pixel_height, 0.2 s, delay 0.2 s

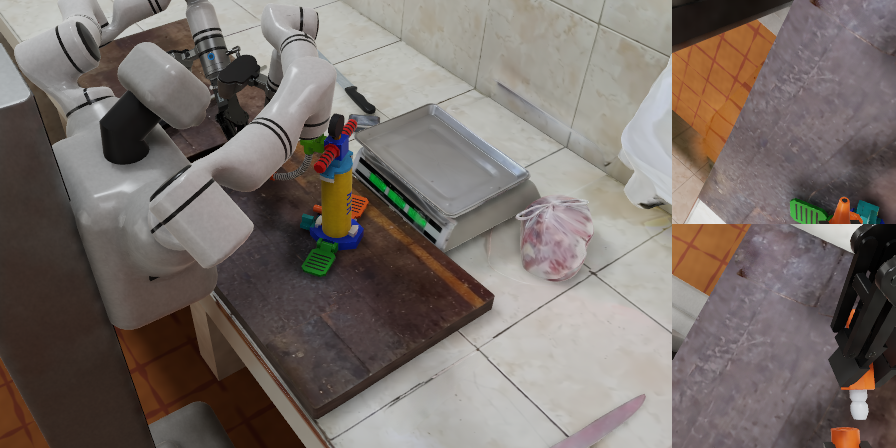R -130 856 1069, -19 98 5, 41 4 91, 17. L -184 816 1098, 29 71 -64, 38 52 76, 17. Camera 1010, 0 68 73, 100 0 0

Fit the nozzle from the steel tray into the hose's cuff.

R269171154500500500487 L242161158501500502484
